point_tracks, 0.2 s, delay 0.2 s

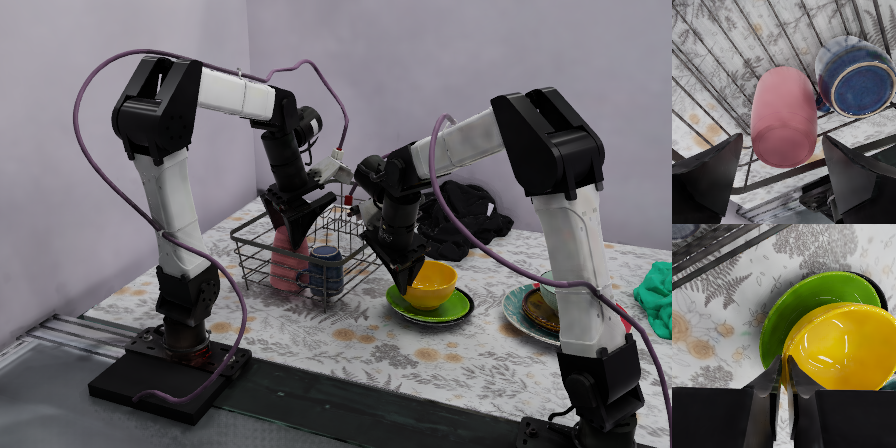R 115 107 1083, -5 69 72, 82 -38 43, 5. L -86 18 1153, 24 82 52, 48 37 -80, 76. Camera 579, 0 -92 -38
0: (411.1, 238.7, 0.997)
1: (396.2, 288.2, 1.077)
2: (407.1, 282.2, 1.088)
10: (271.1, 178.2, 1.090)
11: (301.0, 243.7, 1.115)
12: (279.5, 224.0, 1.191)

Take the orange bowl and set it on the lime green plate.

0: (411.0, 238.6, 0.997)
1: (396.9, 287.5, 1.079)
2: (405.8, 282.7, 1.087)
10: (271.0, 178.0, 1.090)
11: (300.4, 242.9, 1.117)
12: (279.7, 223.8, 1.190)
